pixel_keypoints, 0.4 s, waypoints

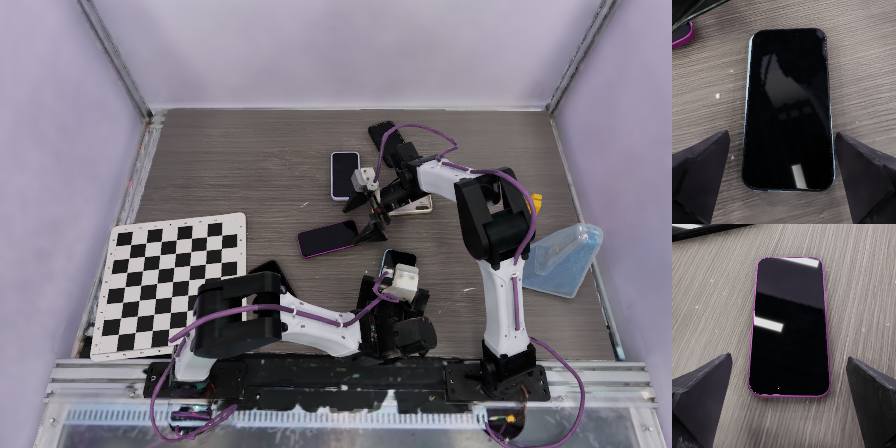R 37 0 1044, -90 40 19, -26 -82 52, 89. L 121 147 962, 22 -59 78, 97 22 -11, 81. Camera 956, -2 -50 -87

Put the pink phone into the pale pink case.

R560475523521537522507478523 L553631493580594508538578510
